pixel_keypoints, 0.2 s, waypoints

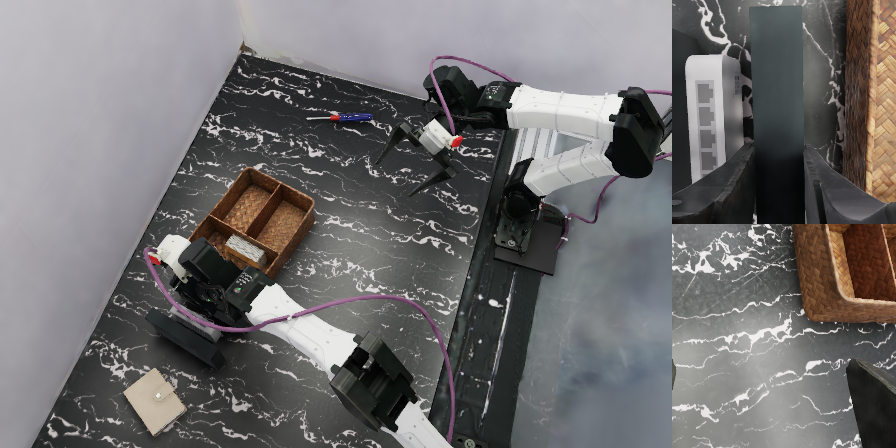R 125 -99 1161, -69 73 0, -72 -68 -10, 90. L -258 134 1126, -60 3 80, 49 -78 40, 23. Camera 1166, 0 -46 -89

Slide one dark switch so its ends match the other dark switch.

R603362500582457500541397499 L395609499370596494364609502
